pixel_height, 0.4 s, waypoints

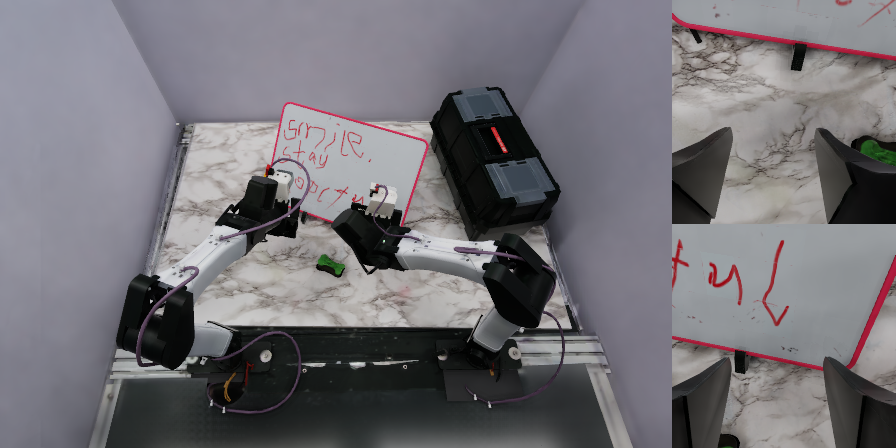R 92 843 474, 14 50 85, 98 4 -18, 70. L -143 848 486, 24 72 66, 96 -7 -27, 68. Camera 954, 0 87 49, 100 0 0

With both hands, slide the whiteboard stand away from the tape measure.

R351232067507525491489 L299213070482515515496
